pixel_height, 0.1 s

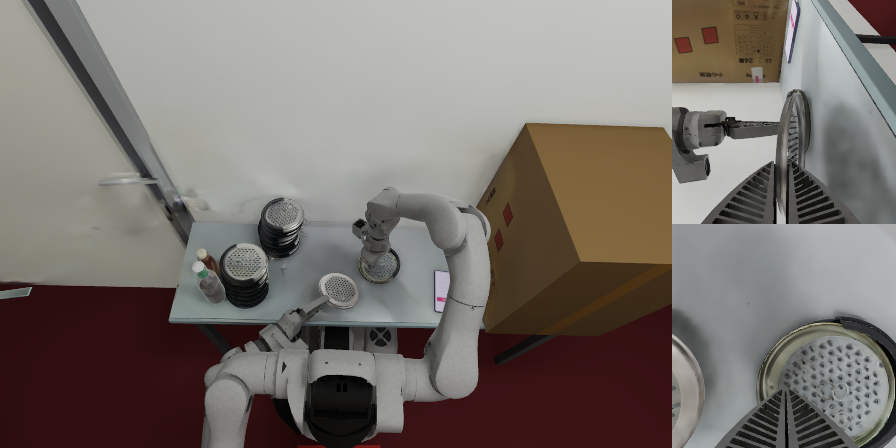R 156 1241 590, 1 100 0, 75 0 66, 0. L -5 1206 449, 73 16 66, -12 99 -11, 10. Camera 1295, 2 85 53, 100 -3 0

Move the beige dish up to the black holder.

R370267051500500500500 L324301091500501500490
